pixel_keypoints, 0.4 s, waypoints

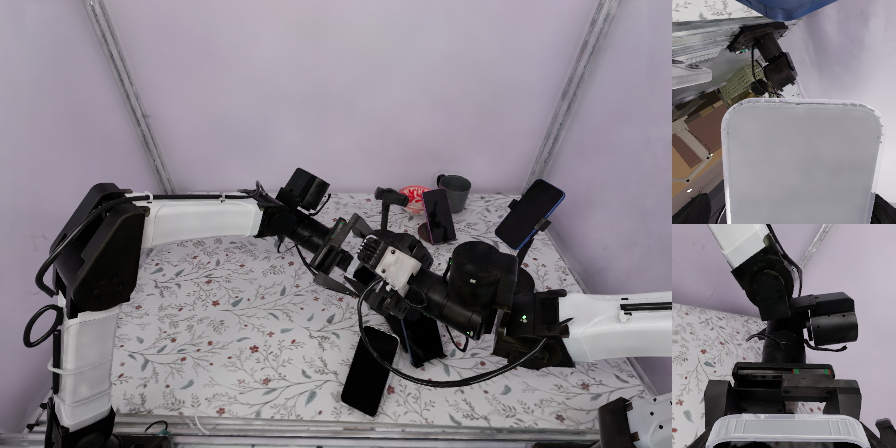R 44 55 545, -74 -35 57, 51 -84 16, 76. L 58 80 603, 83 49 -26, 54 -82 18, 94. Camera 668, -2 -76 -64

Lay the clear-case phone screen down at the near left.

R596605500516586502541520498 L476514487549523487517605493
